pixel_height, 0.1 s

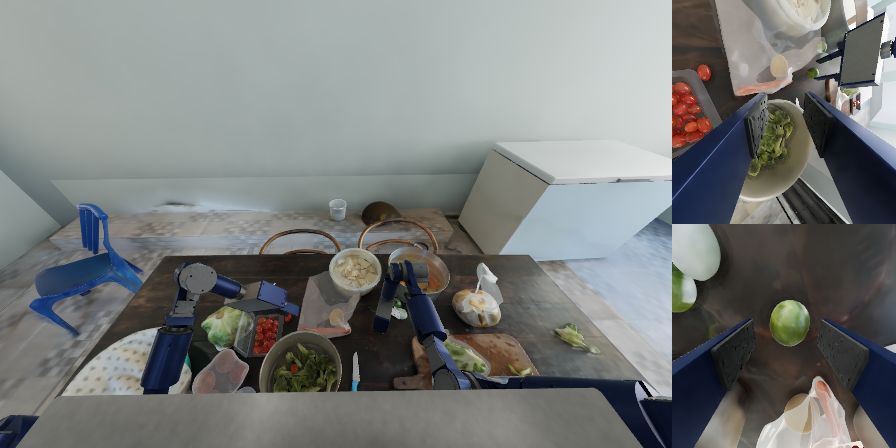R 168 803 381, 1 100 1, -36 1 -93, 58. L -137 630 333, 59 79 15, 80 -56 -21, 33. Base. Camera 858, 0 65 76, 100 0 0

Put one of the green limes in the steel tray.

R380326032499500500501 L290311227500500500501 B500500500
